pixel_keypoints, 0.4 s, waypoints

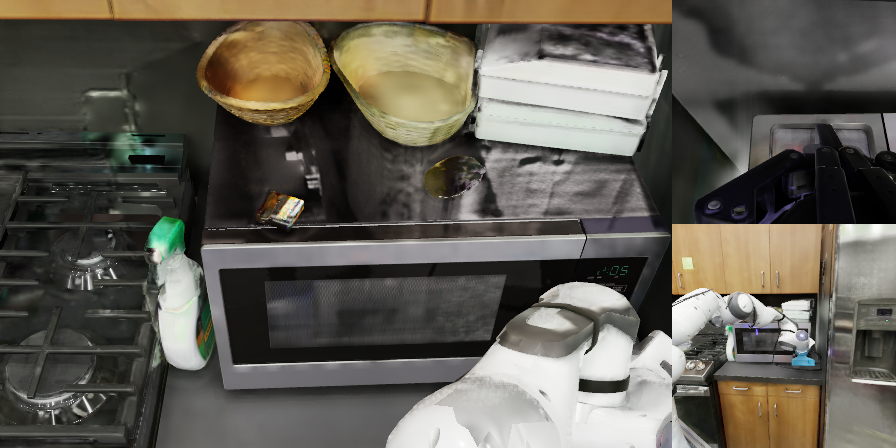R 331 204 1071, 0 0 100, -100 -1 0, 0. Camera 953, 1 -70 -71

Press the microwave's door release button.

R768745503743718503733718503
